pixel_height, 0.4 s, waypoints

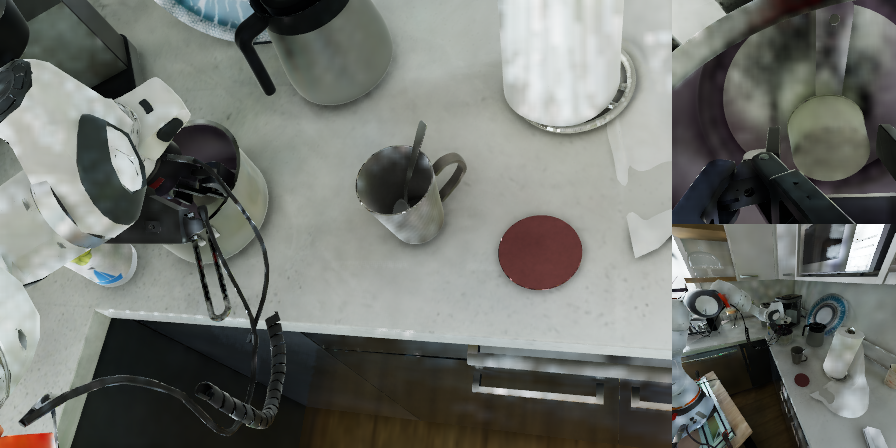R -436 671 442, 3 98 20, -99 -1 17, 65. Camera 701, -32 83 45, 94 35 0

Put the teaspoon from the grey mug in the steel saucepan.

R196183069499501499499
